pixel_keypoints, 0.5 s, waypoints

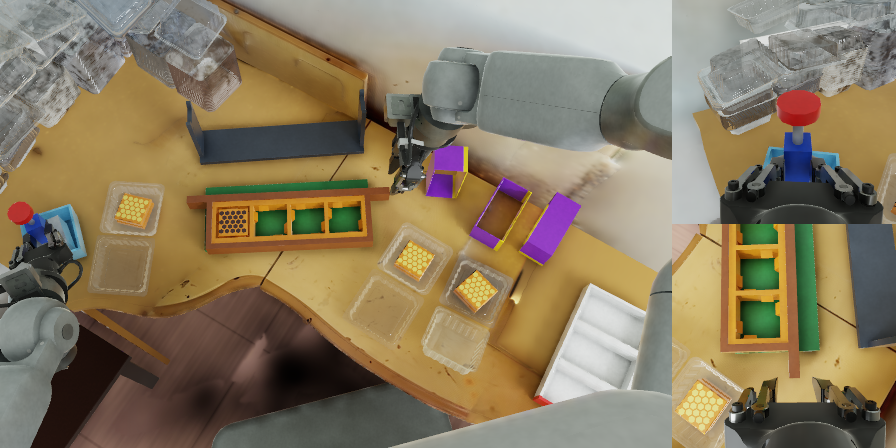R 100 -75 1108, -21 37 91, -4 -93 37, 41. L -510 5 1084, -38 -52 76, 89 -42 16, 26. Camera 1083, 0 -37 -93

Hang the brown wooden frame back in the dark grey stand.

R578388500557463499555412501 L208564500225492502186517498
